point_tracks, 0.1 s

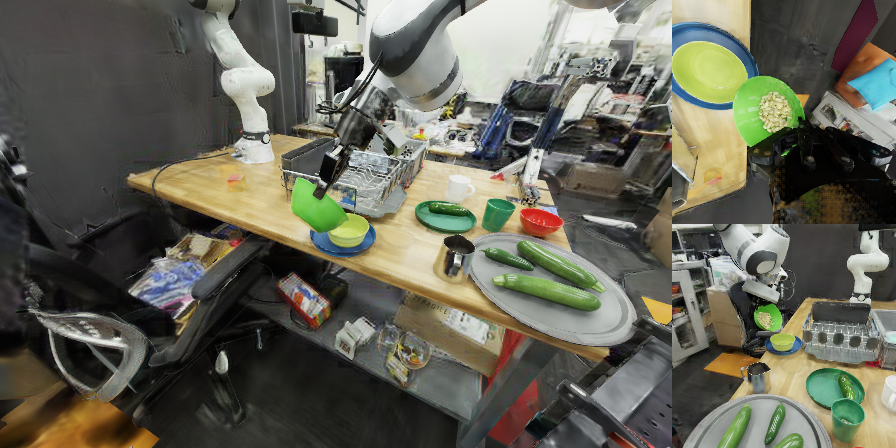R -33 -66 538, -49 85 21, -21 12 -97, 4. Camera 436, 2 -84 -54
0: (349.0, 140.2, 0.513)
1: (321.7, 192.6, 0.550)
2: (318.7, 192.6, 0.527)

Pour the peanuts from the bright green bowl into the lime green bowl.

0: (364.8, 145.3, 0.536)
1: (330.3, 191.5, 0.559)
2: (328.7, 190.5, 0.539)
